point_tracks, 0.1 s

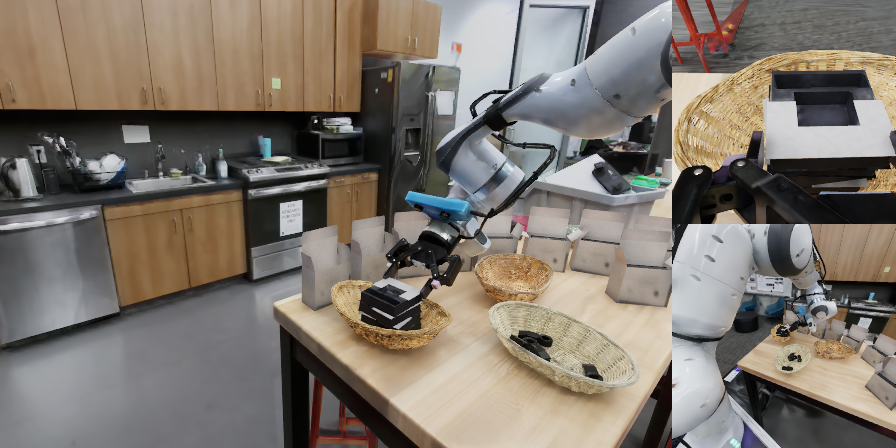R 128 125 714, -63 69 -37, -66 -21 72, 88. Camera 423, 1 -95 -31
0: (435.1, 244.7, 0.758)
1: (425.6, 298.5, 0.675)
2: (381.5, 279.6, 0.753)

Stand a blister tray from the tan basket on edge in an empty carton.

0: (434.2, 245.0, 0.759)
1: (424.5, 298.7, 0.676)
2: (380.7, 279.9, 0.754)
